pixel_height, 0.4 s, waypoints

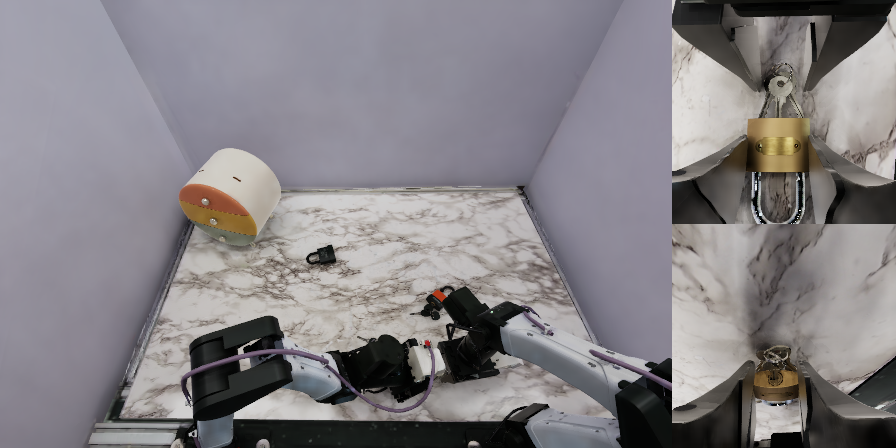R 223 803 253, -4 100 1, 18 1 -98, 37. L 162 803 245, 86 47 19, 19 4 -98, 48. Camera 824, -3 75 66, 100 3 0

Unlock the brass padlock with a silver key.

R446370021500500500499 L420373031500500498455
